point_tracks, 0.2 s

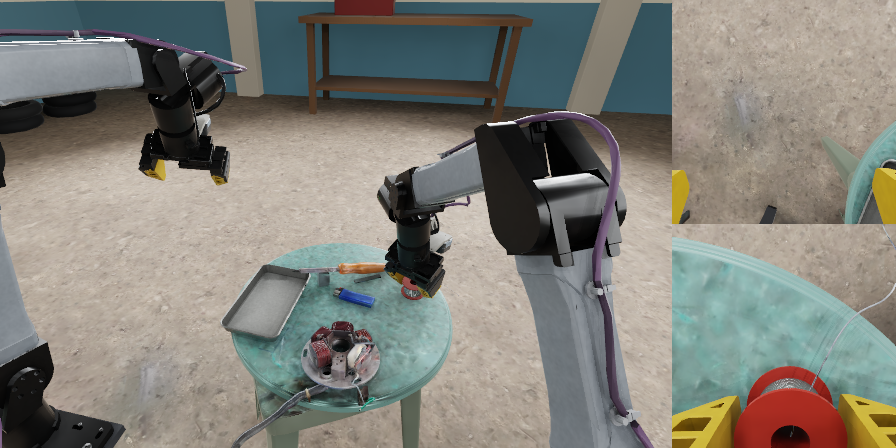R 157 121 737, 16 71 68, 75 36 -55, 46. L -278 -91 703, -16 52 84, 99 7 14, 92. Camera 513, 0 -85 -53
0: (413.4, 243.9, 0.655)
1: (400.6, 277.2, 0.755)
2: (429.1, 292.0, 0.718)
10: (177.8, 130.4, 0.602)
11: (220.8, 178.9, 0.711)
12: (159.7, 173.6, 0.696)

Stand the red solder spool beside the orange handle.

0: (413.6, 237.3, 0.648)
1: (401.7, 271.2, 0.748)
2: (426.2, 283.9, 0.718)
10: (177.8, 130.3, 0.602)
11: (221.1, 178.8, 0.711)
12: (159.4, 173.5, 0.695)
